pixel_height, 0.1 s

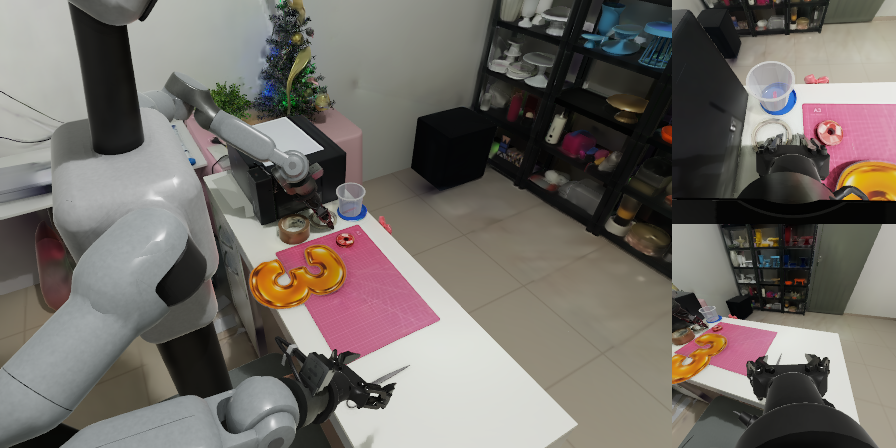R 75 738 448, 57 58 58, 72 -1 -69, 89. L -24 914 1097, 39 90 20, 47 0 -88, 35. Camera 926, 0 64 77, 100 0 0

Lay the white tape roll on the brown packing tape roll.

L329224012500500500497
